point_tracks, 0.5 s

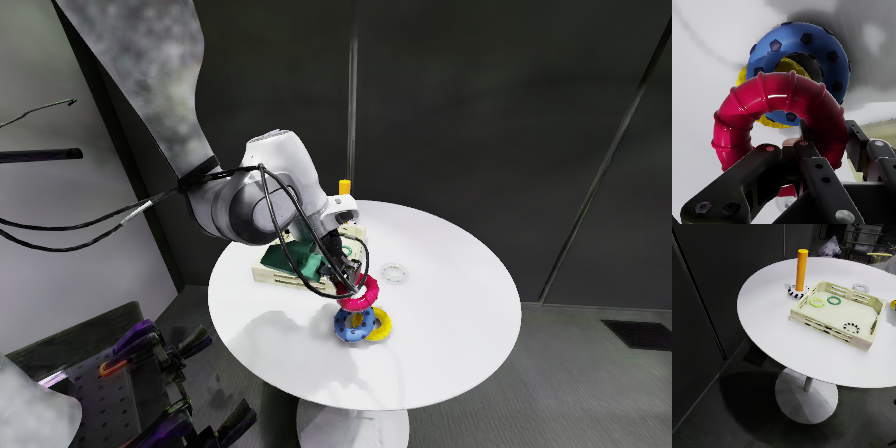R 18 140 536, 34 79 50, -76 -8 64, 29. Camera 477, 0 -88 -48
0: (324.4, 247.1, 0.476)
1: (353.3, 290.6, 0.521)
2: (335.8, 285.1, 0.552)

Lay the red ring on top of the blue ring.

0: (326.3, 267.1, 0.486)
1: (349.0, 306.1, 0.541)
2: (341.9, 303.5, 0.554)
